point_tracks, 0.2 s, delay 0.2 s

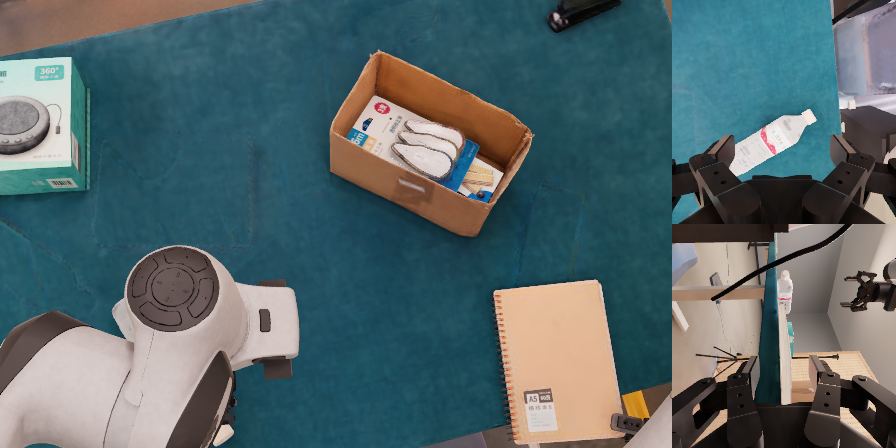R 373 267 1225, -97 -22 3, 4 -30 -95, 45. L -122 148 1008, 0 31 95, 8 95 -30, 85. Camera 1252, 0 -30 -95
0: (707.4, 446.6, 1.221)
1: (610.0, 427.8, 1.256)
2: (626.0, 423.4, 1.194)
10: (209.8, 339.5, 0.894)
11: (226.5, 408.7, 0.992)
12: (222.1, 313.0, 1.024)

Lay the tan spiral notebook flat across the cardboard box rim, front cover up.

0: (699.4, 444.8, 1.212)
1: (601.6, 425.6, 1.251)
2: (615.4, 420.9, 1.189)
10: (209.5, 339.7, 0.894)
11: (226.3, 408.9, 0.992)
12: (221.9, 313.0, 1.024)
